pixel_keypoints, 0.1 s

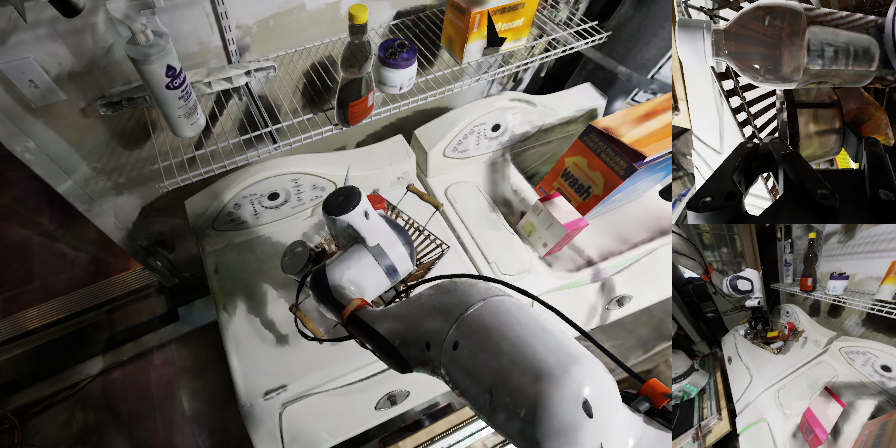R 98 138 859, 27 52 81, -52 -63 58, 49. Camera 909, 0 -50 -87

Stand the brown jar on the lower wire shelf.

R535540461549581480542568453
